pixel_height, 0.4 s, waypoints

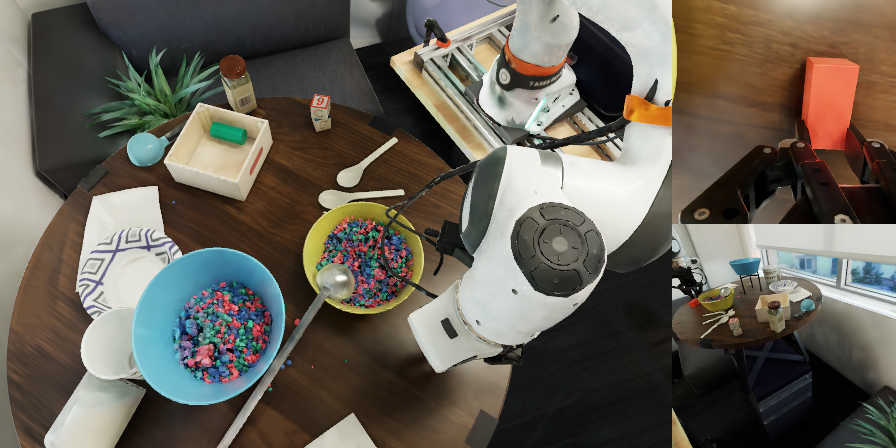R 162 651 130, 0 100 -1, 93 0 -36, 30. Camera 676, -1 89 45, 100 1 0

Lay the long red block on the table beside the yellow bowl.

R454349024500500500475
